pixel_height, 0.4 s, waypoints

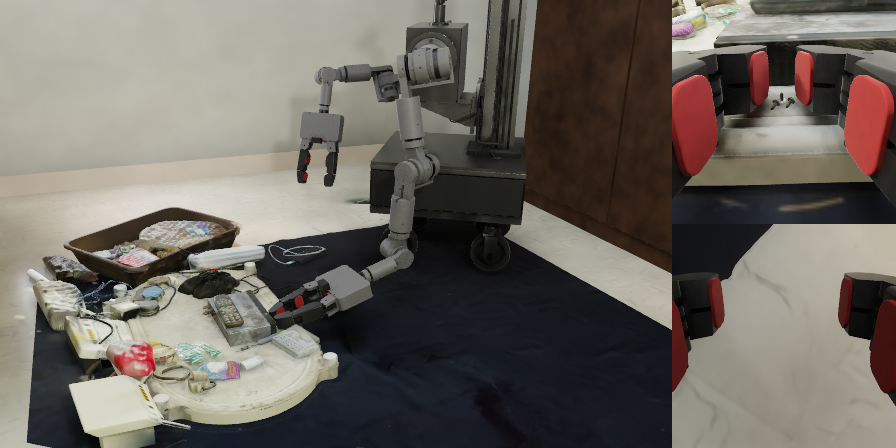R -87 788 2677, -13 95 -28, -91 0 41, 106. L -177 928 1733, -87 25 -42, -41 8 91, 32. Base. Camera 953, 0 34 94, 100 0 0

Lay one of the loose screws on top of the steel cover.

R315182165500500500501 L276318025501501501505 B500500500
